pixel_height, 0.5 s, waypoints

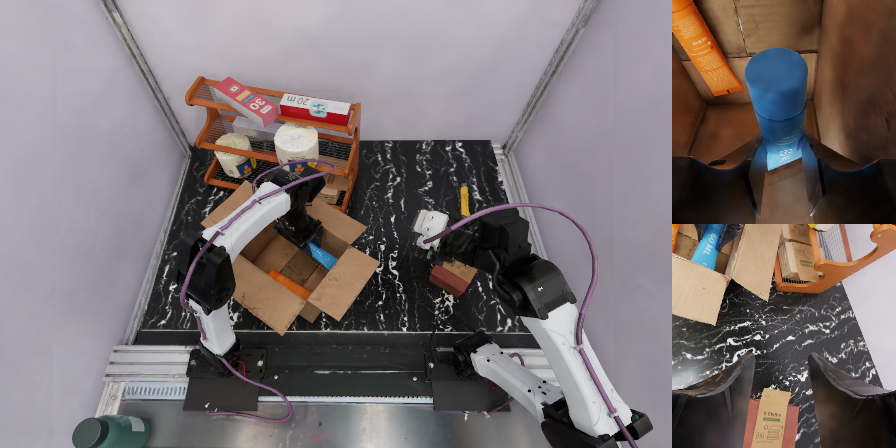R 159 640 363, -70 41 59, 38 -49 78, 44. L -84 840 432, 0 100 1, 63 -1 78, 30. Camera 975, -2 86 51, 100 2 0

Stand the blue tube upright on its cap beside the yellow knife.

R403240326529476482499 L307233220508494493470
